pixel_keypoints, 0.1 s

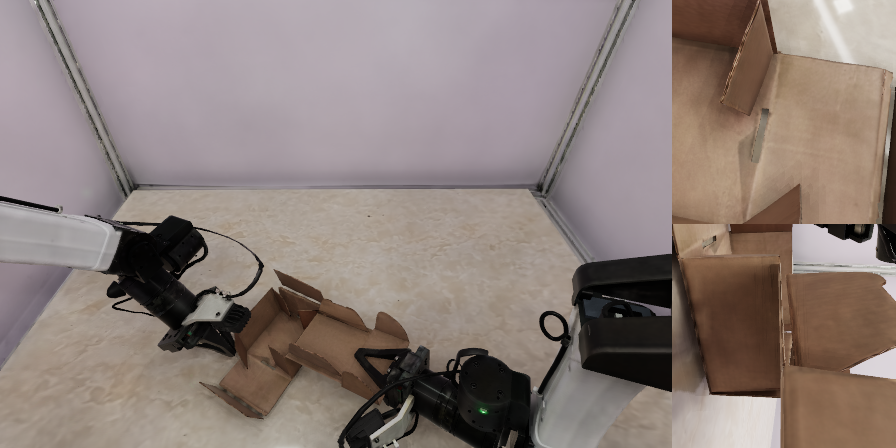R 42 197 536, -79 -27 55, -14 -80 -59, 1. L -173 201 584, 62 71 35, -32 62 -71, 0. Camera 580, 0 -76 -65

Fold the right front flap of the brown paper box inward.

R605762503530702500528691505 L335617500389697498396681499
